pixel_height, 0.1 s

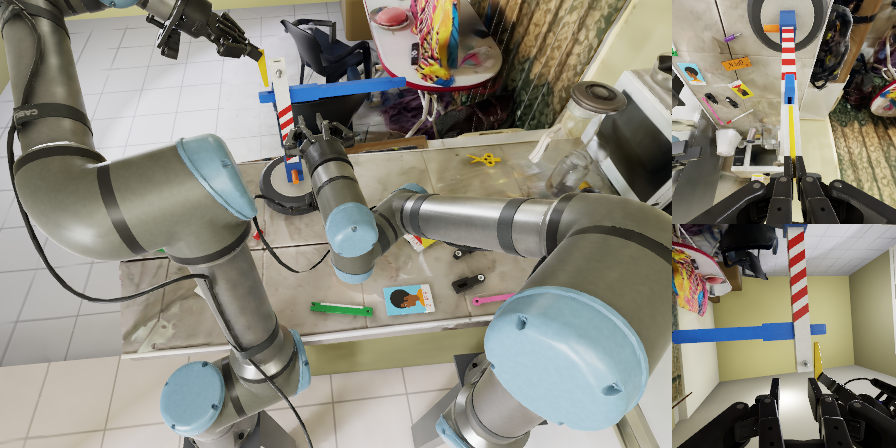R -65 533 610, -27 13 95, -96 -6 -26, 32. L -184 482 770, 72 68 12, -17 1 99, 6. Camera 945, -2 83 56, 100 3 0

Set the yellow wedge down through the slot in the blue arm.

R311122412500500500501 L258053463501500500494
